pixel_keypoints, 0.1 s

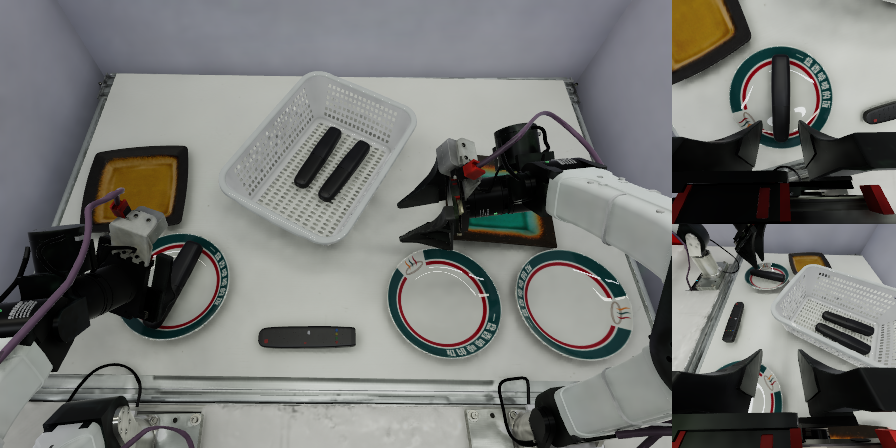R 112 -7 641, -97 13 21, -1 -88 47, 55. L -299 103 657, 17 -15 97, 95 30 -12, 57. Camera 707, 1 -47 -88

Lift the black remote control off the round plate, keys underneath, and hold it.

R648478500572523502568465498 L271636528346607522303583523
